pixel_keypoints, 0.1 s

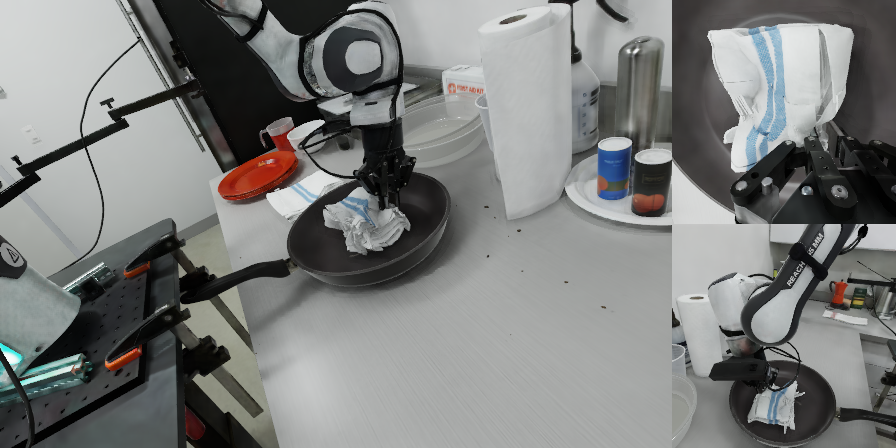R 104 -35 732, 14 92 37, 88 -29 38, 14. Camera 429, -34 -79 -52

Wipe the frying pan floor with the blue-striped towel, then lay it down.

R552388466555487462563482456
